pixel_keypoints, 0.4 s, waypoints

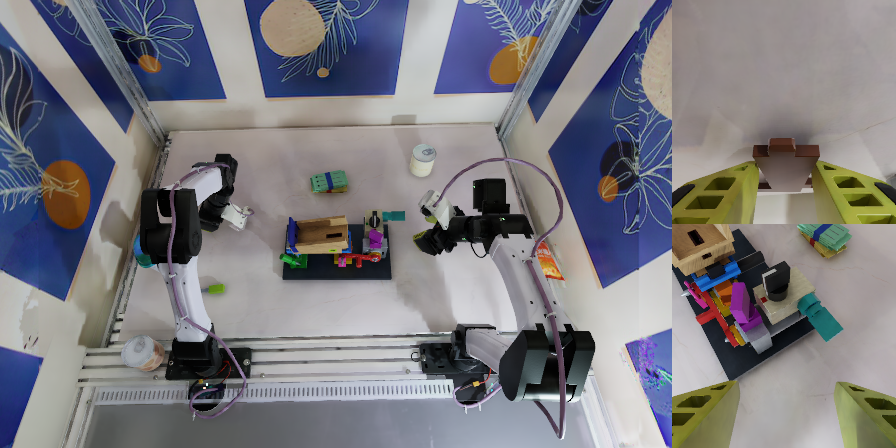R 210 12 887, -57 1 82, 56 -72 40, 56. L -379 -9 1093, -46 44 77, -10 84 -54, 31. Camera 949, -2 -51 -86

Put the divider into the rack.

R601459455554498446561463453 L383452412378481442381472424
